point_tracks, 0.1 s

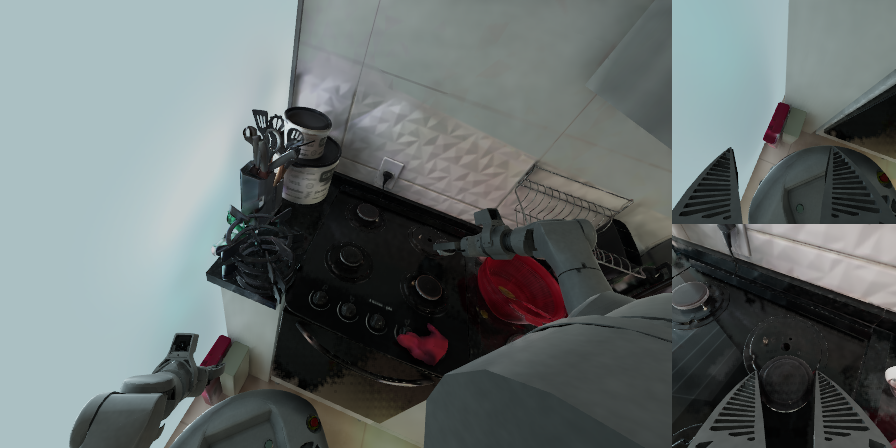R 371 77 910, -29 14 95, 96 1 30, 70. L -368 381 723, -22 31 92, 97 12 19, 119. Base. Head -26 48. Camera 662, 22 -68 -70
0: (474.3, 244.6, 0.797)
1: (435.2, 247.2, 0.897)
2: (457.5, 246.9, 0.923)
10: (184.7, 376.1, 0.612)
11: (225.3, 367.2, 0.736)
12: (169.5, 366.3, 0.710)
base: (0.000, 0.000, 0.000)
head: (-0.450, 0.839)

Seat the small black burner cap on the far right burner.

0: (472.5, 243.8, 0.803)
1: (436.5, 246.6, 0.906)
2: (453.3, 246.3, 0.926)
10: (184.6, 376.0, 0.612)
11: (225.3, 367.1, 0.736)
12: (169.5, 366.3, 0.709)
